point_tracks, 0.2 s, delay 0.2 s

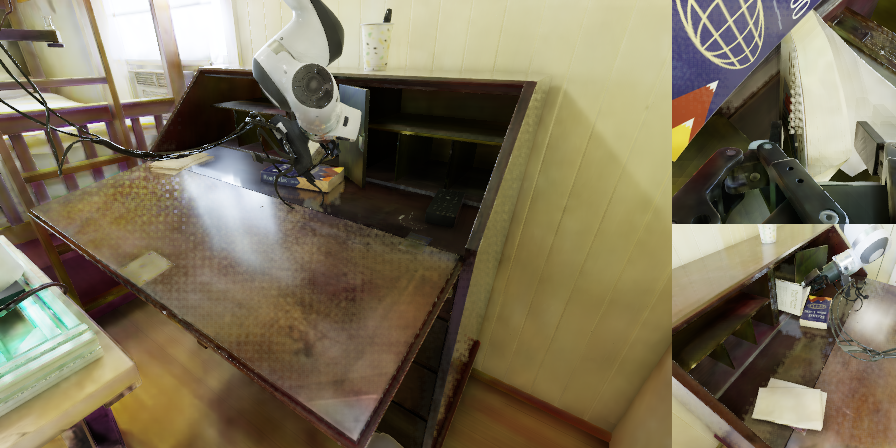R -36 -222 873, 1 1 100, -55 -83 1, 56. Camera 294, 0 -88 -47
0: (319.9, 127.2, 0.753)
1: (330.4, 152.7, 0.873)
2: (314.7, 129.0, 0.873)

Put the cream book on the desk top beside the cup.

0: (320.2, 127.5, 0.758)
1: (327.2, 147.6, 0.877)
2: (319.8, 136.5, 0.878)
